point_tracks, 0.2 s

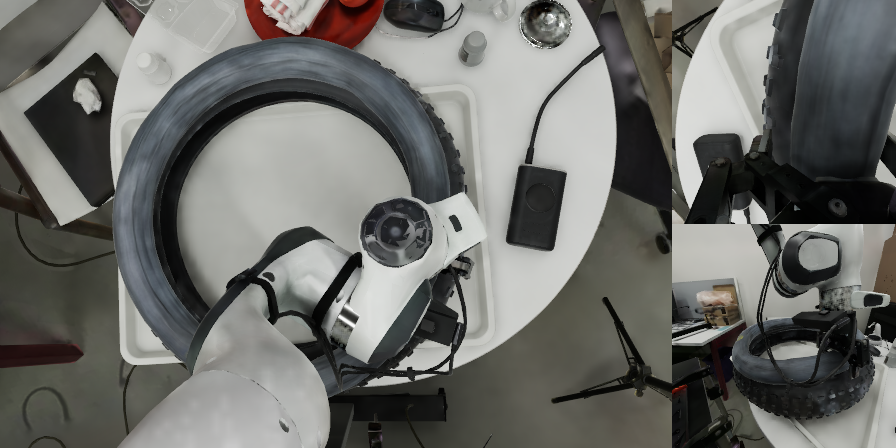R 134 52 896, 22 13 97, -93 -28 25, 83. Camera 1045, -9 -9 -99
0: (417.6, 251.0, 0.780)
1: (458.0, 268.2, 0.883)
2: (392.2, 248.4, 0.908)

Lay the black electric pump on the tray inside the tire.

0: (416.3, 250.8, 0.766)
1: (457.3, 268.1, 0.869)
2: (390.5, 248.0, 0.895)
